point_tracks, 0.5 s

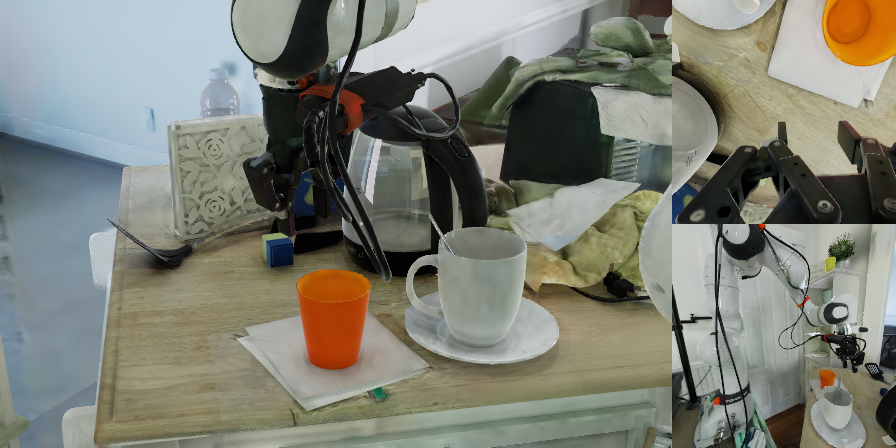R -35 -7 999, 5 86 51, -71 38 -59, 50. Camera 498, 0 -93 -38
0: (297.8, 119.5, 0.938)
1: (327.4, 206.0, 1.020)
2: (281.7, 229.7, 0.979)

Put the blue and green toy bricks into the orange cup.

0: (278.7, 123.6, 1.036)
1: (311.6, 206.1, 1.109)
2: (261.4, 222.0, 1.080)
